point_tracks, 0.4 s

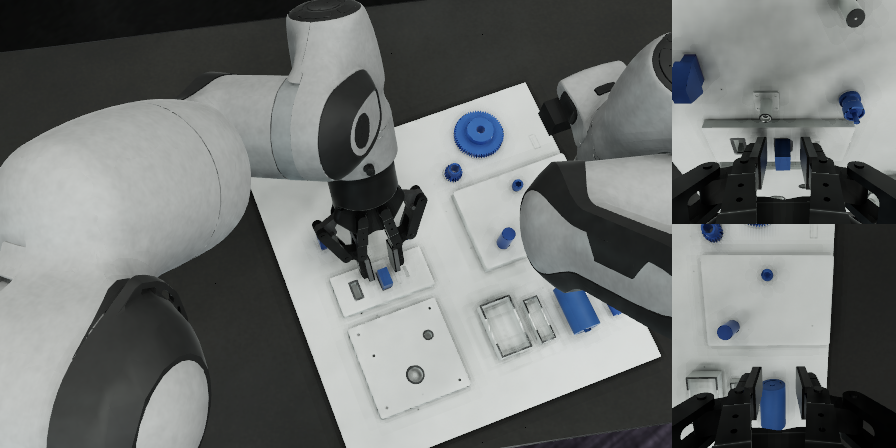R 263 -11 926, 0 32 95, 94 -34 11, 26. L 52 43 1008, 19 75 64, 94 -34 11, 26. Camera 1007, 0 -32 -95
0: (613.0, 172.7, 0.812)
1: (559.9, 221.4, 0.923)
2: (598.3, 207.2, 0.928)
10: (362.8, 181.5, 0.931)
11: (398.4, 253.9, 1.011)
12: (362.2, 267.2, 1.006)

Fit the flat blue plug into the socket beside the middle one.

0: (613.1, 172.6, 0.812)
1: (560.0, 221.4, 0.923)
2: (598.3, 207.2, 0.928)
10: (358.2, 168.0, 0.888)
11: (395.9, 244.8, 0.967)
12: (357.7, 258.7, 0.962)
